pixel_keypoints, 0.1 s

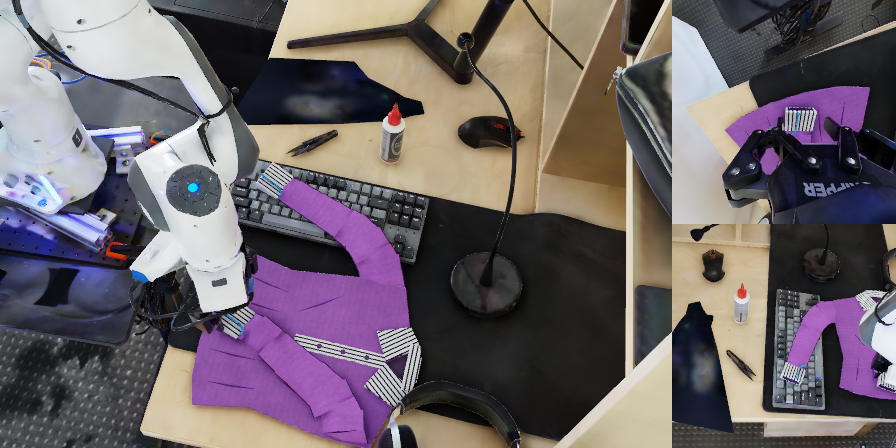R -172 139 1185, 1 53 85, 52 -72 45, 71. Camera 1120, 1 -53 -85

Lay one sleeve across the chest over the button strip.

R388585510380668509413604509
